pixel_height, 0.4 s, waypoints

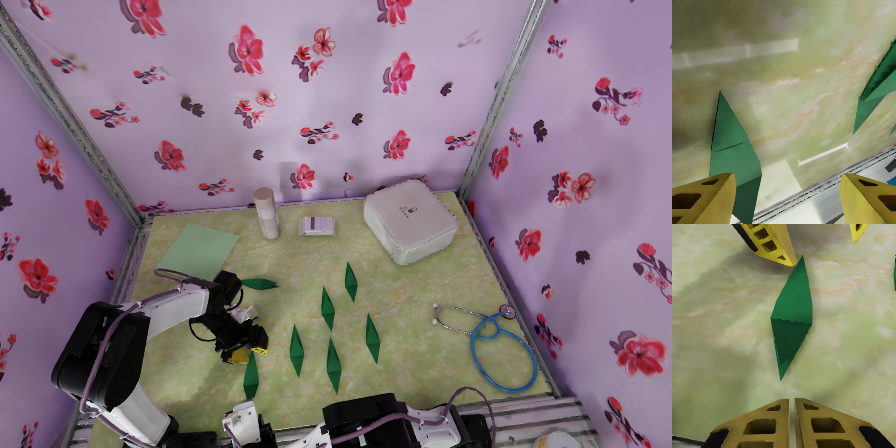R -186 850 143, -23 60 76, 95 -1 30, 0. L -200 860 286, 50 82 -28, 86 -46 20, 51. Camera 902, 0 77 64, 100 0 0

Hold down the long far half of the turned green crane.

R248417048503500501501 L256354050497502496499
